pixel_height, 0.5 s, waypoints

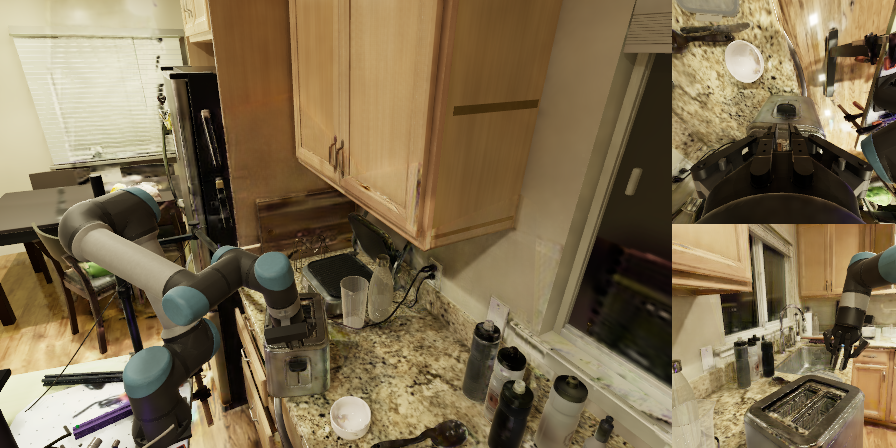R -106 682 749, 8 95 29, -99 12 -11, 18. Camera 919, 0 42 91, 100 0 0

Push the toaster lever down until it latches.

R295344235502500498501
